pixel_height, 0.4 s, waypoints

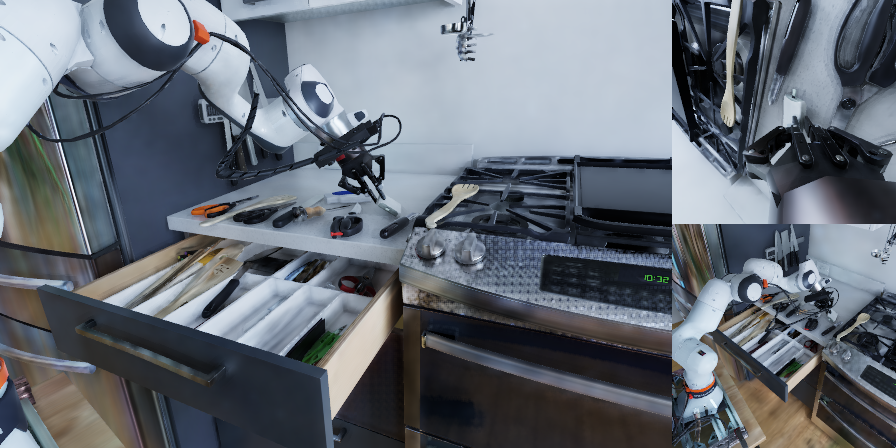R 87 276 967, 51 86 -6, -85 51 12, 16. Camera 318, -2 33 94, 100 6 0

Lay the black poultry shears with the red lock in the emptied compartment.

R377200035499500501532
